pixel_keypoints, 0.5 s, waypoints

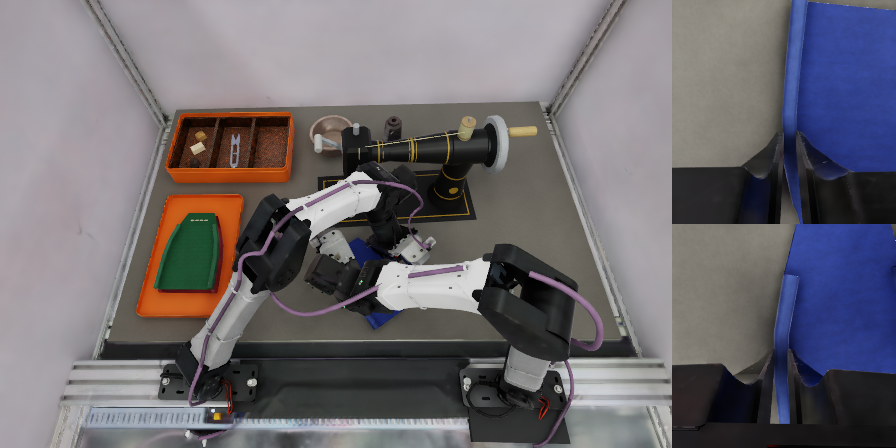R 30 143 875, -12 -8 99, 88 -48 7, 11. L 132 85 903, 41 78 47, -76 58 -30, 10. Camera 858, -4 -49 -87

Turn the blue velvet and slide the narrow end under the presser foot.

R521617497509595498517588496 L539492495554558497560550493
